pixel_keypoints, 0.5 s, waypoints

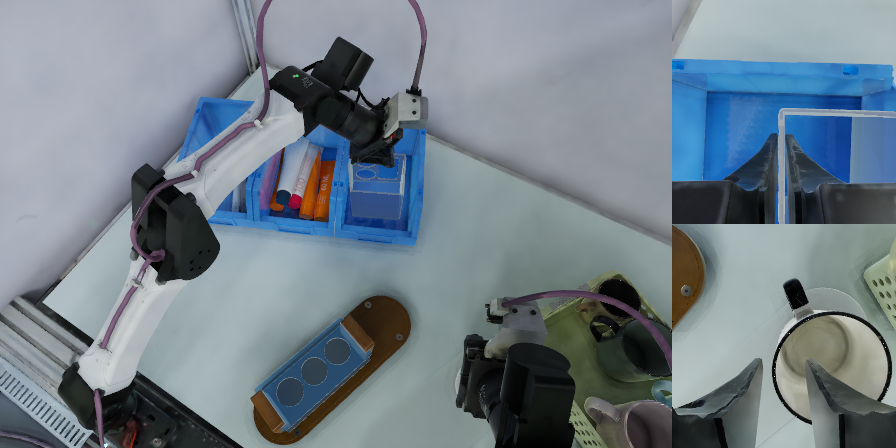R 203 212 618, 7 -25 97, 99 9 -5, 30. L 98 -116 769, 79 31 53, -8 91 -41, 4. Camera 770, -2 -45 -89

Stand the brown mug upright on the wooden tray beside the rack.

R790731398716641414758643414 L486368295556411309558393301
